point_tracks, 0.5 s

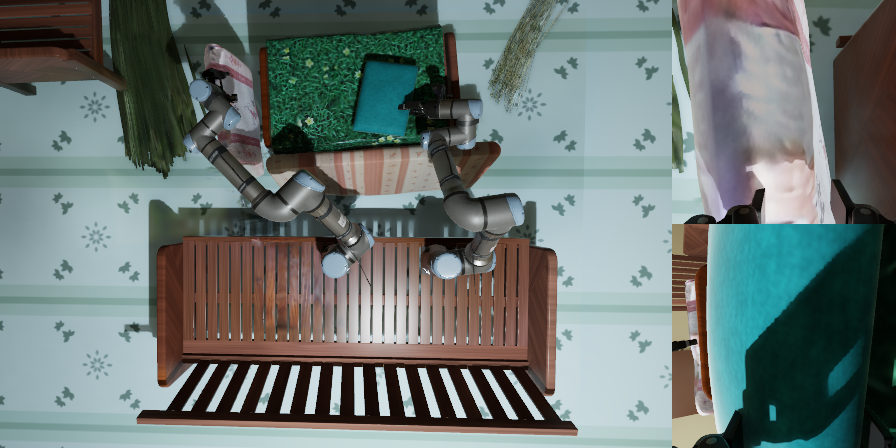R 277 -483 1653, -86 -13 49, 49 3 87, 76. L -464 -524 1665, 3 -18 98, 100 -3 -4, 47. Camera 1898, -4 2 -100
0: (429.4, 109.2, 1.594)
1: (397.5, 106.4, 1.611)
2: (405.3, 112.9, 1.694)
10: (217.7, 97.0, 1.547)
11: (234.7, 100.6, 1.664)
12: (219.2, 101.2, 1.667)

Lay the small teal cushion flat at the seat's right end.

0: (429.4, 109.2, 1.594)
1: (399.2, 107.7, 1.628)
2: (403.8, 111.6, 1.677)
10: (194.9, 112.3, 1.453)
11: (208.9, 115.2, 1.571)
12: (204.0, 115.7, 1.572)
